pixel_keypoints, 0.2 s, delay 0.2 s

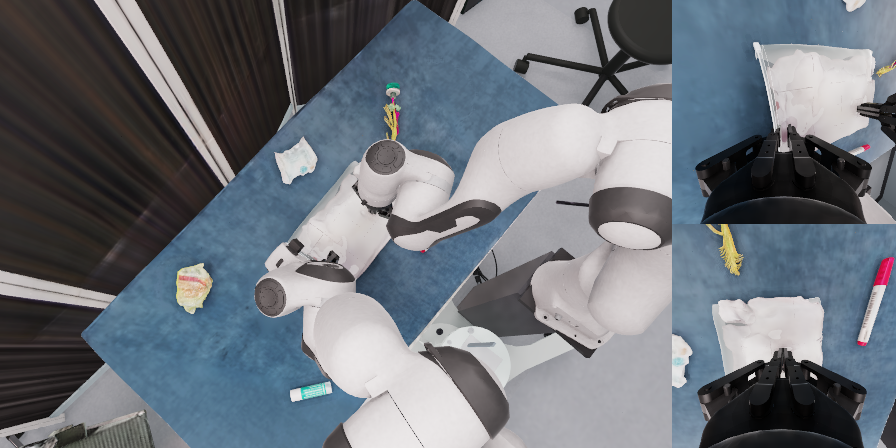R 91 -39 1200, 1 25 97, 76 63 -16, 1. L -19 107 1187, 30 -7 95, 64 -73 -25, 10. Camera 1210, 0 -25 -97

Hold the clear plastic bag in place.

R539454510533474509538479510 L474582497494565499488574496
